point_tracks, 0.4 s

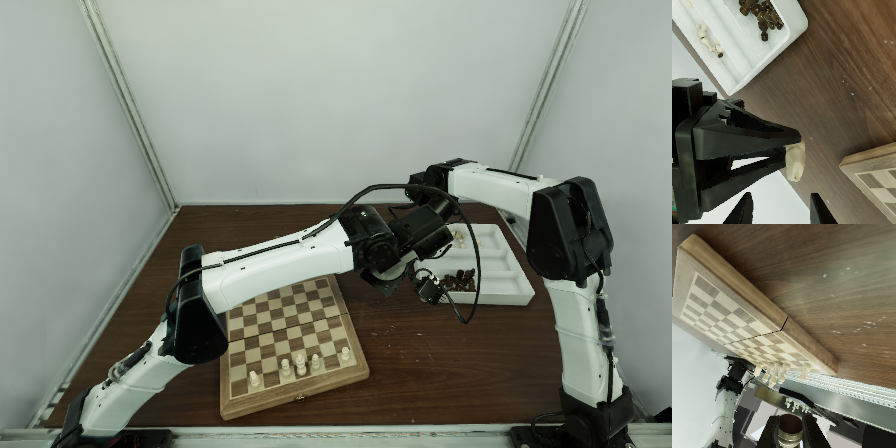R 126 94 713, -60 78 18, 76 63 -15, 16. L 114 84 649, 21 16 96, -57 82 -1, 34. Camera 656, -1 -78 -63
0: (427.3, 224.5, 0.691)
1: (385.8, 260.9, 0.715)
2: (398.5, 271.3, 0.710)
10: (389.1, 262.7, 0.534)
11: (384.3, 276.2, 0.649)
12: (399.3, 254.4, 0.650)

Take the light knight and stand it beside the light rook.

0: (427.3, 224.5, 0.692)
1: (388.6, 263.1, 0.714)
2: (395.8, 269.0, 0.711)
10: (387.0, 262.1, 0.545)
11: (381.0, 279.0, 0.658)
12: (396.1, 257.4, 0.662)
